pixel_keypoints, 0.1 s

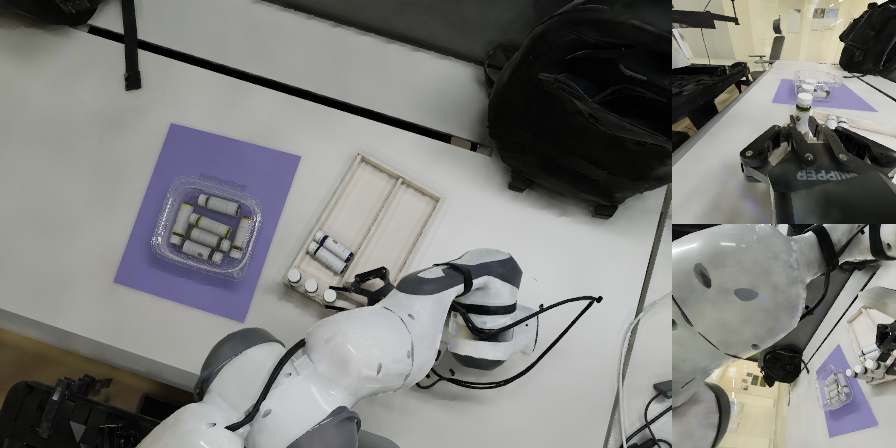R -3 131 1273, -94 -12 32, 18 -97 18, 30. Camera 1334, -1 -19 -98

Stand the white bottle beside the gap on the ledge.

R564626499495638499502584501
